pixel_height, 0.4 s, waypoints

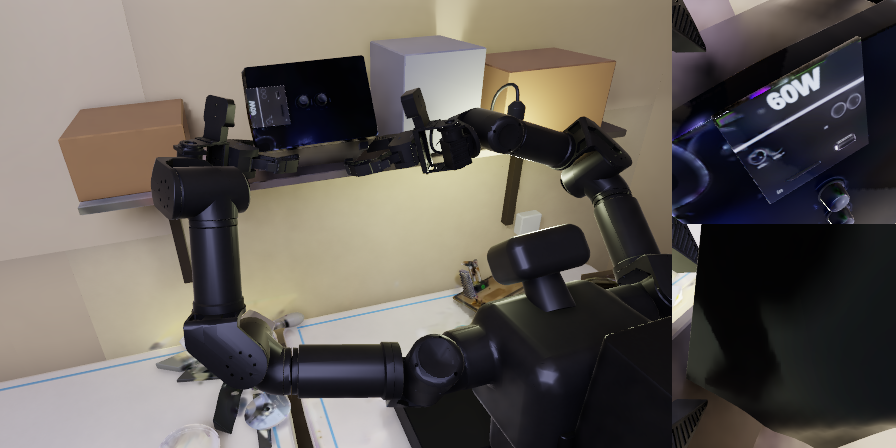R 16 396 1025, -84 29 45, 45 -10 89, 108. L -136 343 938, 45 26 86, 87 12 -49, 108. Camera 1060, -2 48 87, 100 4 0

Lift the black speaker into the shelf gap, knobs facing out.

R350154692502509501500 L279153716500500500500
